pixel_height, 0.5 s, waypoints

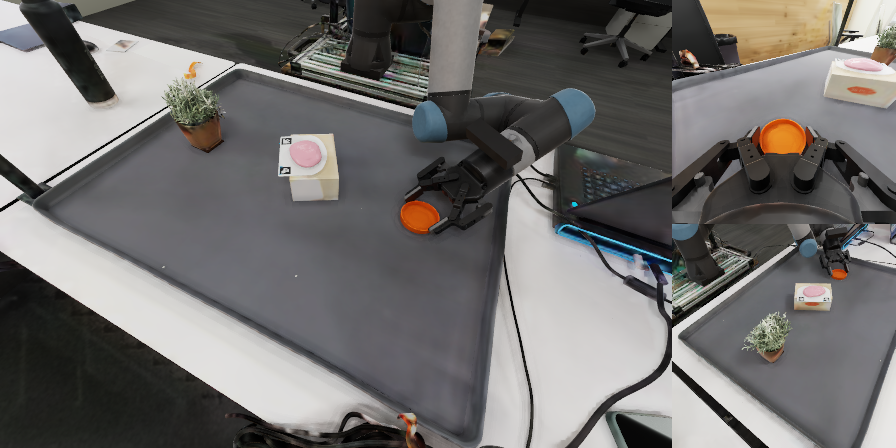R 171 387 315, -78 51 -35, -41 0 91, 71. Camera 408, 2 80 59, 100 -3 0

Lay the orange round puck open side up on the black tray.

R423213021500499500501
